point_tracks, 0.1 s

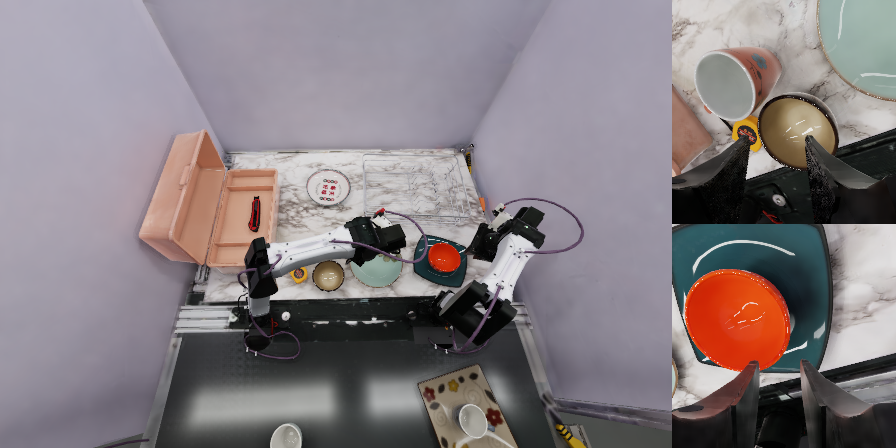R 447 94 868, -2 8 100, 91 42 -2, 28. L 42 80 832, -5 -5 100, 76 65 7, 41. Camera 950, 0 -49 -87
0: (494.2, 253.6, 0.748)
1: (465.0, 249.3, 0.868)
2: (478.3, 255.4, 0.868)
10: (353.8, 255.8, 0.712)
11: (356.5, 255.5, 0.834)
12: (341.9, 243.1, 0.830)

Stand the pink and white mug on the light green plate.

0: (494.1, 253.5, 0.748)
1: (465.0, 249.2, 0.868)
2: (478.5, 255.4, 0.868)
10: (352.3, 247.9, 0.733)
11: (353.8, 253.6, 0.853)
12: (337.0, 244.4, 0.850)
